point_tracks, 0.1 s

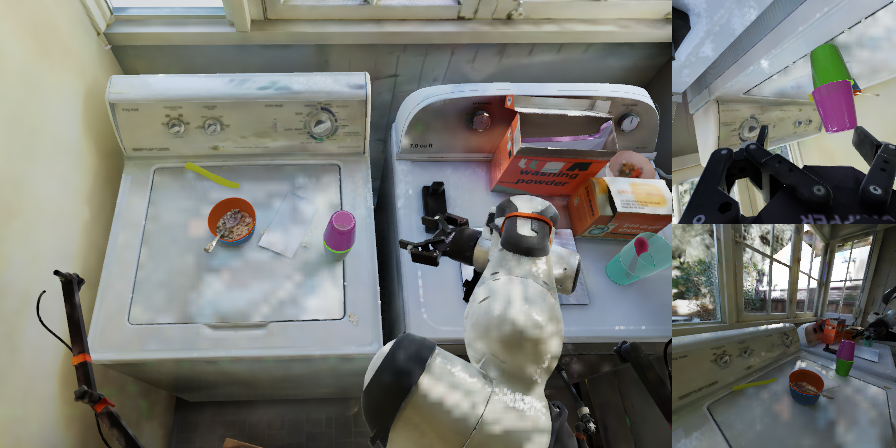R 166 17 1038, -74 -21 64, -63 55 -55, 85. Camera 1090, 1 -45 -89
0: (460.0, 244.5, 0.961)
1: (423.4, 218.8, 1.066)
2: (397.7, 245.0, 1.009)

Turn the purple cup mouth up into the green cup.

0: (445.5, 260.1, 0.980)
1: (403.8, 223.3, 1.052)
2: (382.9, 258.4, 1.002)
